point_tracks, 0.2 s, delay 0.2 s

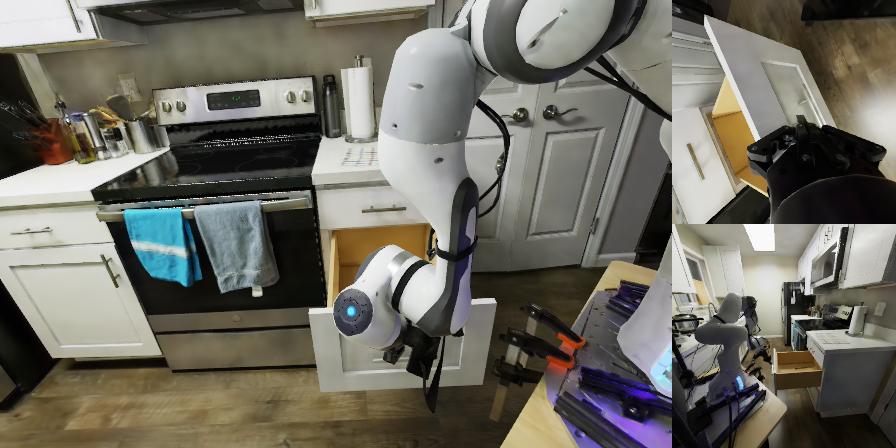R 167 272 774, 42 41 81, -37 89 -26, 1. Camera 321, -7 -89 -44
0: (392.1, 330.9, 0.677)
1: (407.6, 333.6, 0.777)
2: (404.8, 342.3, 0.771)

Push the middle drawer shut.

0: (386.0, 334.0, 0.701)
1: (401.3, 336.8, 0.801)
2: (398.5, 345.3, 0.796)
